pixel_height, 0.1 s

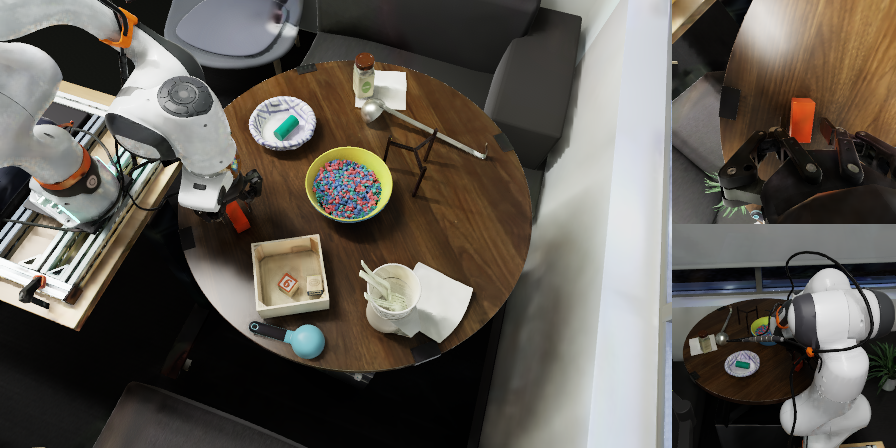R -200 784 409, 0 100 0, 83 0 56, 52. Camera 817, 0 90 44, 100 -1 0

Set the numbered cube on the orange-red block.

R236214033499500500499
